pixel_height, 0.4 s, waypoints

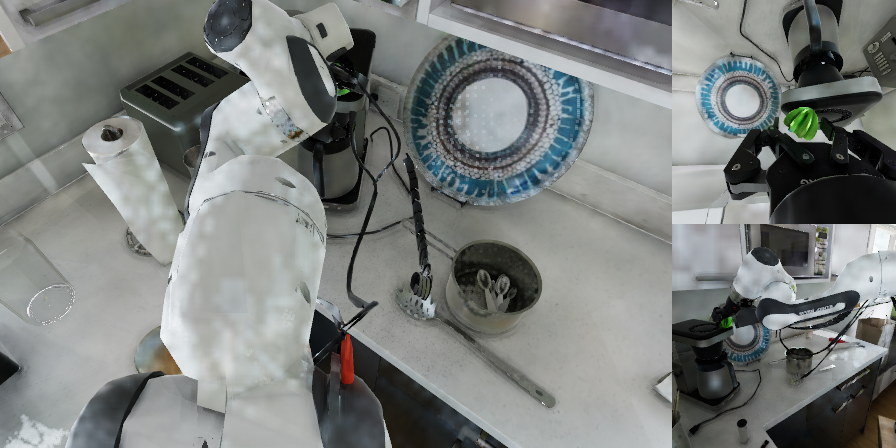R 7 451 699, 37 65 67, -87 0 49, 74. Camera 823, 0 78 63, 100 0 0

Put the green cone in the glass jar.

R342078374502496500499
